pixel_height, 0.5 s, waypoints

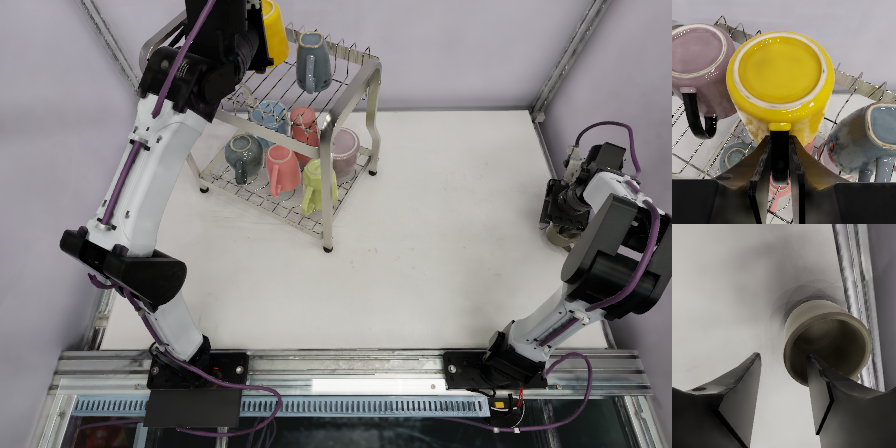R 496 791 444, 19 92 35, 94 -7 -32, 39. L -148 402 589, 2 27 96, 100 0 -2, 13. Camera 848, -2 87 50, 100 2 0

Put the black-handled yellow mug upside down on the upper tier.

R551224046502503500501 L258052420500498503487
